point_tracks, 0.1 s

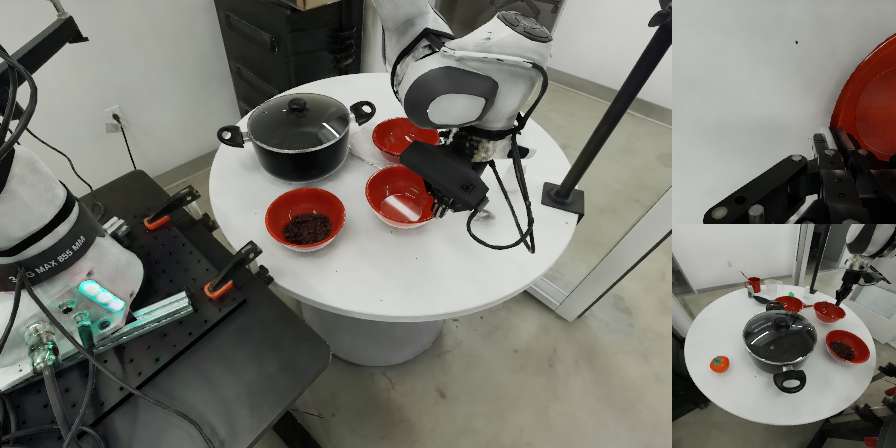R 198 -24 672, -7 61 79, -68 -61 41, 4. Camera 574, -3 -65 -76
0: (460.5, 165.3, 0.577)
1: (443.8, 215.1, 0.667)
2: (433.8, 207.6, 0.677)

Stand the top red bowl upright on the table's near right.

0: (464.7, 170.8, 0.592)
1: (449.5, 220.2, 0.679)
2: (441.2, 214.4, 0.688)
